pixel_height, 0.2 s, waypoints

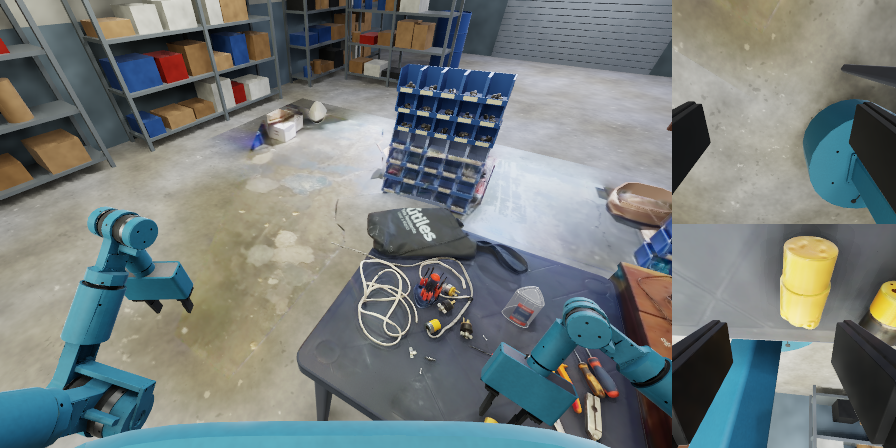R 350 740 201, -35 88 -32, 81 11 -58, 50. L -414 643 418, 2 100 5, 100 -2 0, 72. Base. Camera 823, 0 66 75, 100 0 0

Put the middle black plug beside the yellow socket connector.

R499400115513493492499 B500500500
